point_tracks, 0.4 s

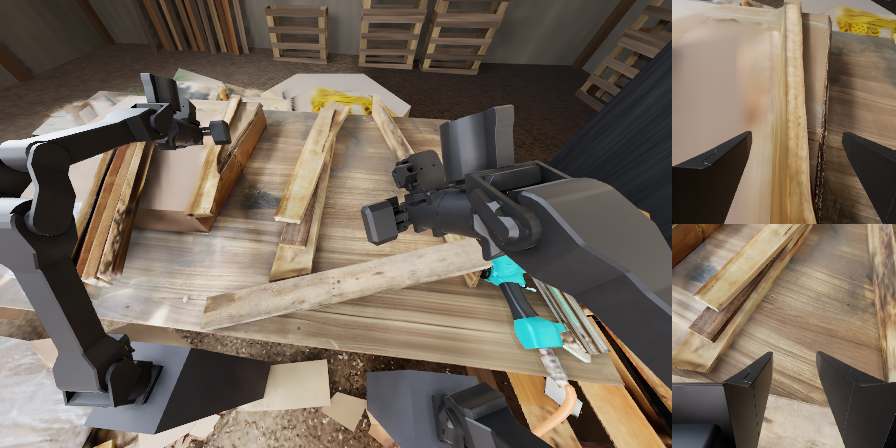R 116 -29 401, -25 -11 96, 93 -29 21, 35. L -403 -268 650, -9 -28 96, 99 -11 6, 73. Camera 536, 0 -59 -81
0: (442.1, 211.9, 0.285)
1: (383.3, 212.8, 0.395)
2: (408.2, 204.9, 0.407)
10: (183.9, 133.1, 0.535)
11: (222.4, 137.2, 0.653)
12: (191.9, 139.7, 0.647)

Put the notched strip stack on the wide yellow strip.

0: (442.1, 211.8, 0.285)
1: (383.2, 212.8, 0.395)
2: (408.3, 204.8, 0.407)
10: (189.7, 137.0, 0.556)
11: (225.7, 140.1, 0.674)
12: (196.1, 142.5, 0.668)
